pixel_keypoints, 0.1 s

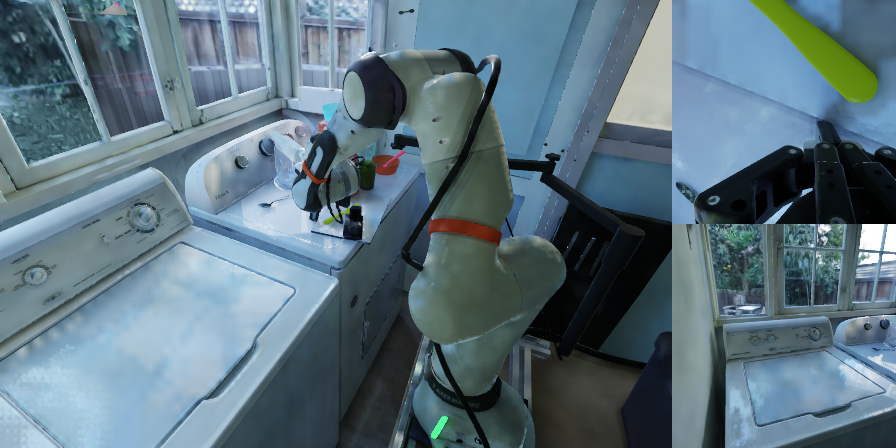R -71 -20 1174, -11 58 81, -11 80 -59, 0. Camera 647, 0 -83 -55

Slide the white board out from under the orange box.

R487457495486488497485498491
